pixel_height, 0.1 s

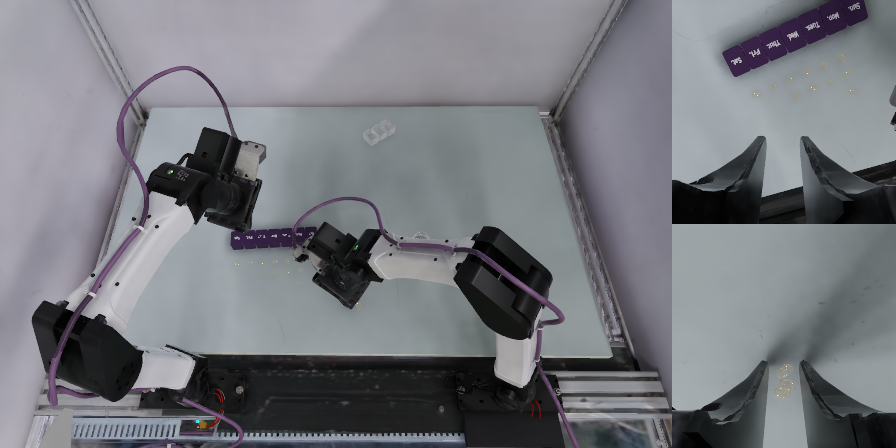R 13 946 374, -25 96 16, 55 1 84, 23. L -191 766 459, 16 88 46, 94 0 -34, 24. Camera 963, -1 86 51, 100 1 0

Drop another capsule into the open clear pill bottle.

R348297017500500500480 L242221197500500500501
